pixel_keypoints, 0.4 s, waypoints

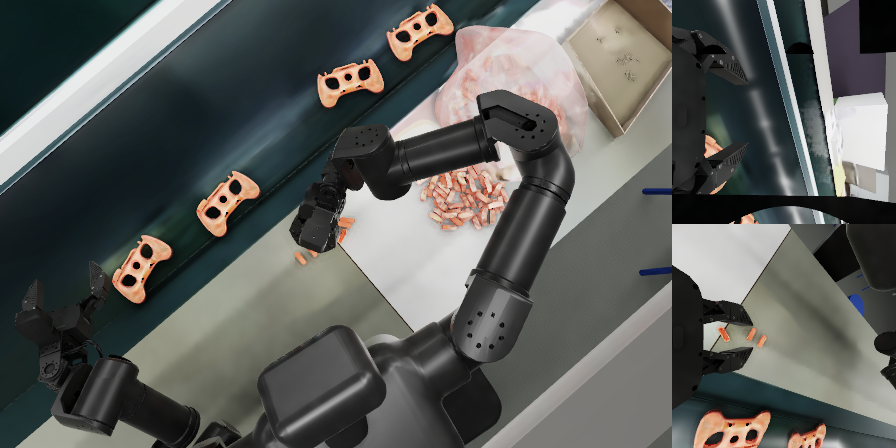R -52 39 1310, -18 51 84, -93 -35 2, 44. L -548 88 1236, -28 -72 63, 94 -33 4, 108. Camera 1350, 0 -5 -100

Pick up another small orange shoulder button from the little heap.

R482495490499515503466511503
